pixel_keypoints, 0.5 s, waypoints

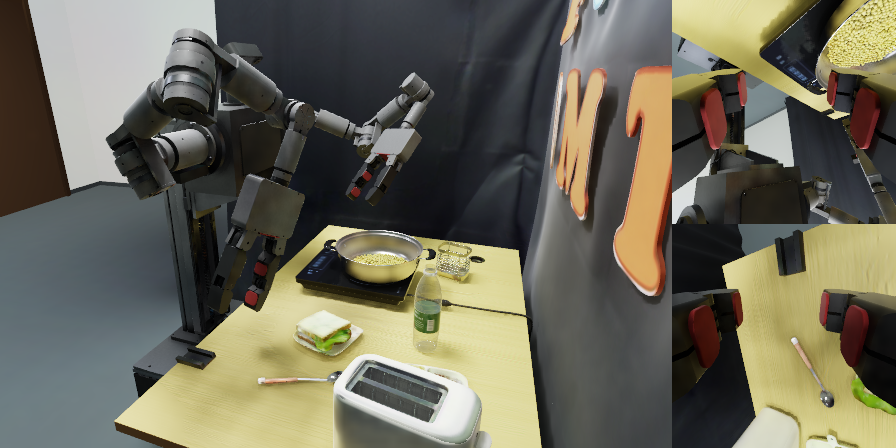R -225 180 953, -33 94 1, 45 15 88, 106. L 90 -96 1489, -54 83 -14, 47 16 -87, 106. Camera 652, 0 -94 -34

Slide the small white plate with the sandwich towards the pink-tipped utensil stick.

R417544493380620492417619493 L543419501535463501516457501
